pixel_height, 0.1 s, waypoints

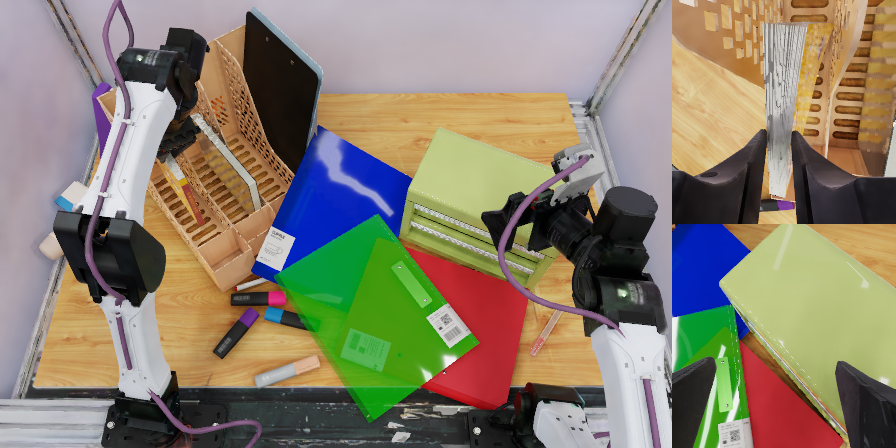R 268 703 447, -40 31 86, 92 12 39, 91. L -300 736 586, -46 82 33, 77 18 62, 18. Camera 972, -1 86 51, 100 1 0

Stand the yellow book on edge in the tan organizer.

R513207270500500500500 L166152230499498502482
